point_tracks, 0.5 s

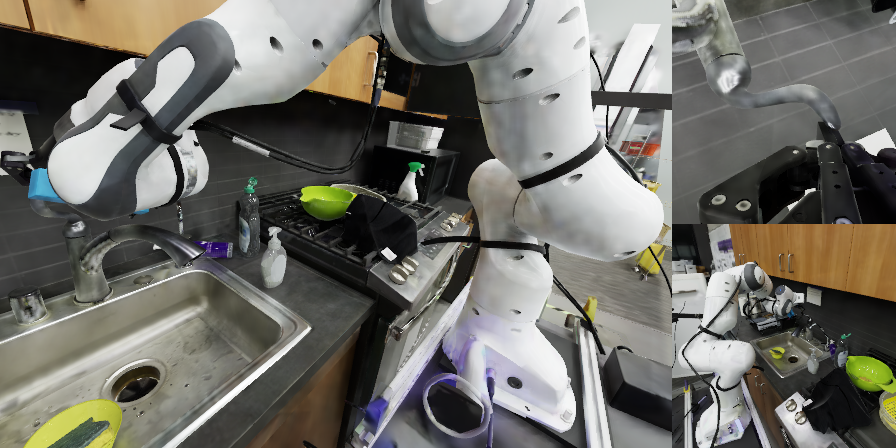R -517 -57 467, -86 38 34, -42 -14 -90, 0. Camera 585, 12 -92 -38
0: (74.4, 158.9, 0.426)
1: (46.3, 192.6, 0.477)
2: (29.8, 189.7, 0.458)

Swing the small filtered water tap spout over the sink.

0: (70.3, 170.2, 0.418)
1: (41.5, 202.0, 0.468)
2: (24.7, 199.5, 0.450)
